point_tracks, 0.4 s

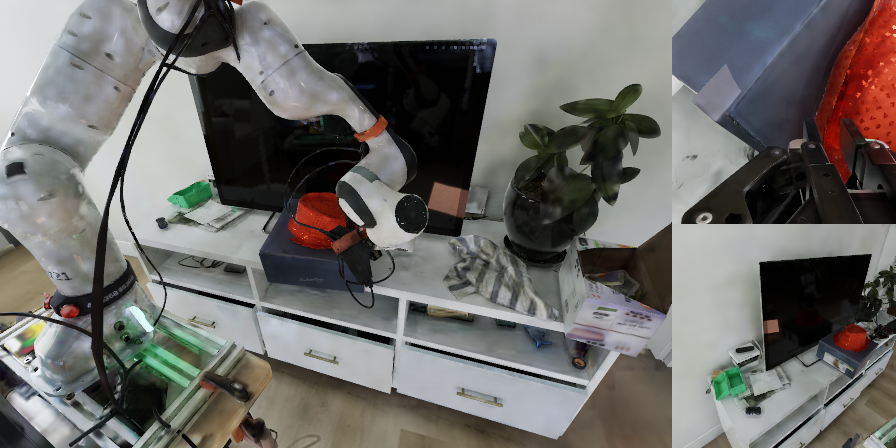R 52 47 901, -25 18 95, -55 -84 2, 21. Camera 906, -5 -83 -56
0: (369.8, 234.3, 0.786)
1: (358.8, 247.3, 0.900)
2: (350.7, 234.8, 0.901)

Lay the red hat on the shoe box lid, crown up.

0: (381.1, 234.5, 0.731)
1: (370.0, 251.1, 0.845)
2: (357.6, 231.4, 0.846)
